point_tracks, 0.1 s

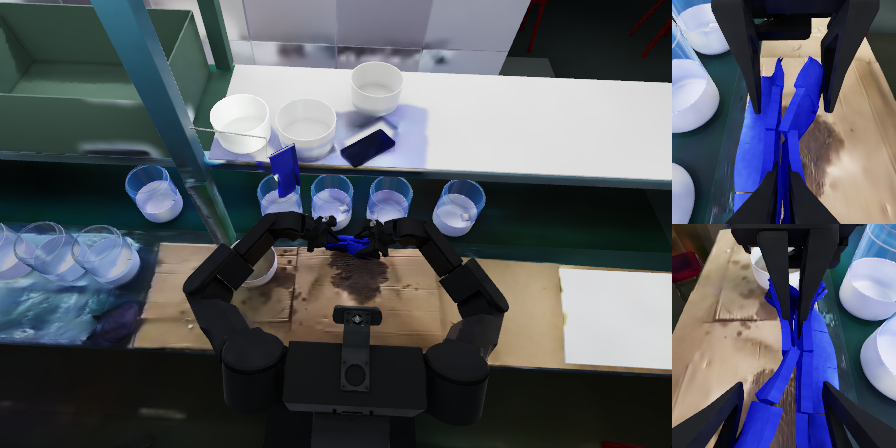R 68 67 1199, -83 28 48, 2 -85 53, 58. L 5 59 1208, 81 34 48, -4 85 -53, 7. Camera 1254, 2 -53 -85
0: (391.9, 235.1, 1.141)
1: (357.7, 256.4, 1.179)
2: (357.4, 234.7, 1.220)
10: (305.4, 230.2, 1.151)
11: (337.4, 246.6, 1.201)
12: (337.8, 239.1, 1.215)

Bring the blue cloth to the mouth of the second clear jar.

0: (390.9, 234.5, 1.147)
1: (356.5, 255.2, 1.186)
2: (357.0, 233.3, 1.227)
10: (305.4, 230.2, 1.151)
11: (337.5, 245.6, 1.203)
12: (337.7, 240.1, 1.213)
